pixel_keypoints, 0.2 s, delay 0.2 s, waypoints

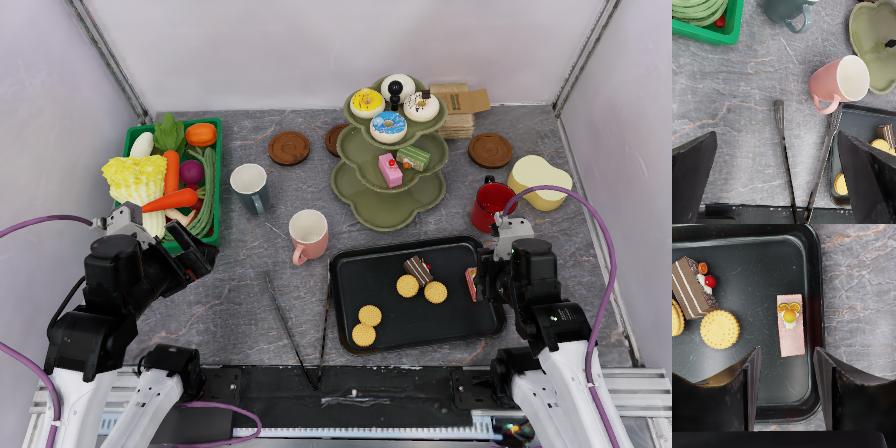R 299 103 886, -5 -30 95, 99 -11 1, 41. L -255 62 798, 11 -44 89, 85 -42 -32, 92. Camera 940, -5 -50 -86

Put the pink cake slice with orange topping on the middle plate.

R671629549633589543659584543 L324613500380533500332571500
